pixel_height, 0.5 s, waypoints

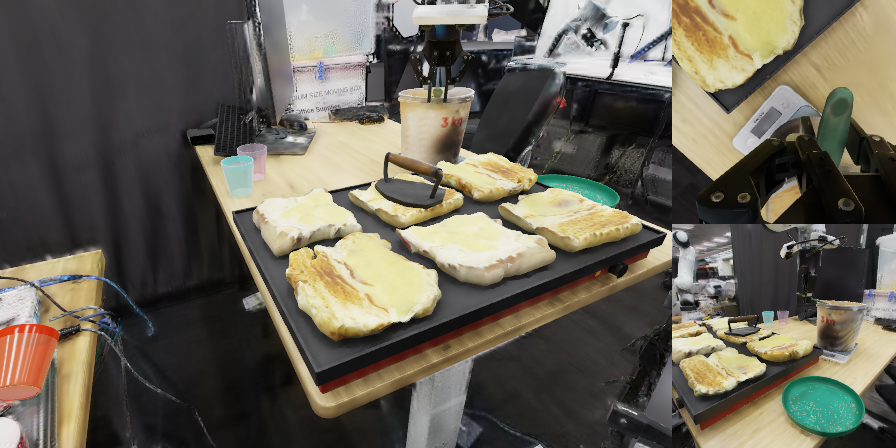R 224 170 889, -1 100 -2, -96 0 27, 30. Camera 382, -1 48 88, 100 2 0

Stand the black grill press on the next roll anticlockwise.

R436079252501499500532
